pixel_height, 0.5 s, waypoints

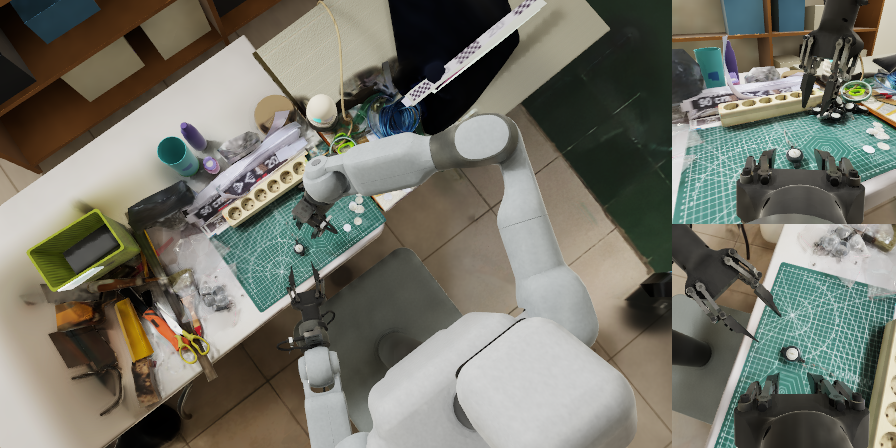R -78 1384 192, -17 95 -26, -82 1 58, 40. L -91 1411 100, -20 42 89, 98 0 22, 55. Camera 1481, 0 99 15, 100 0 0

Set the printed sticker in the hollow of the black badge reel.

R306233100500500500501 L302268070500500500501
